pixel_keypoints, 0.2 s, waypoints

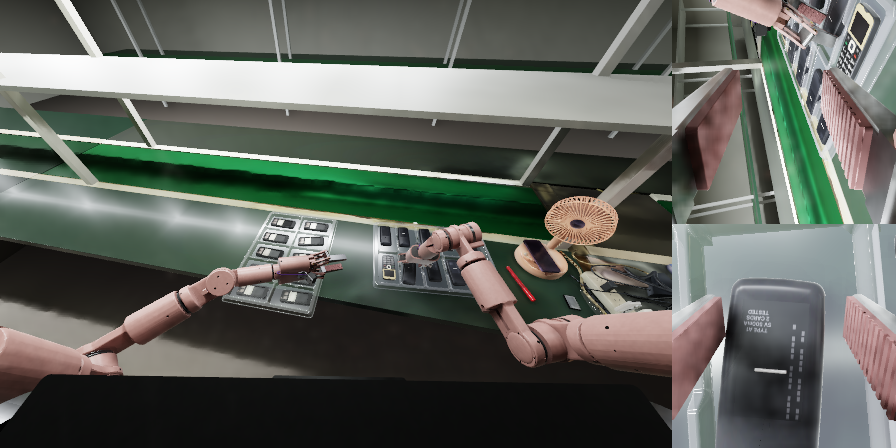R 293 152 886, 9 33 94, 98 13 -14, 56. L 12 120 712, 91 -7 40, -22 74 63, 38. Base. Camera 761, -1 -70 -71

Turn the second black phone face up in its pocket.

R583551495566558495583563497 L467566500502567504506546496 B500500500
